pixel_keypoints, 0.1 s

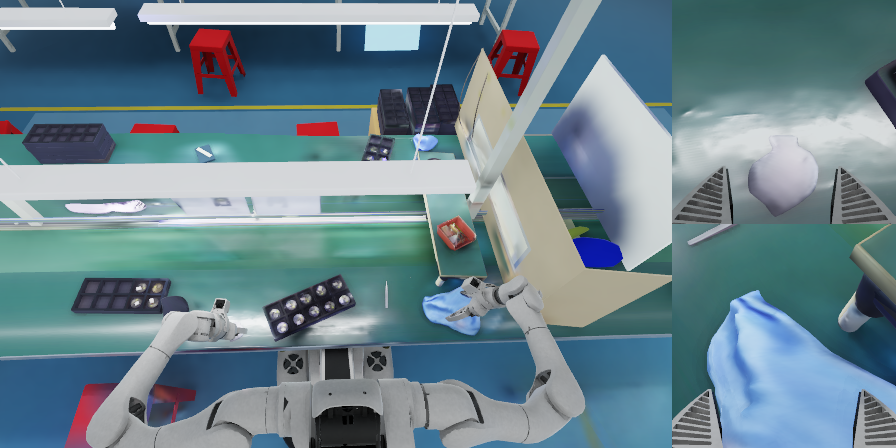R 467 320 1400, -33 34 88, 58 -66 47, 119. L -390 402 1358, 2 32 95, 100 8 -4, 90. Camera 1385, 2 -57 -82

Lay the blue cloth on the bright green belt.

R639615503611643503626602503 L389657502411661502385656502
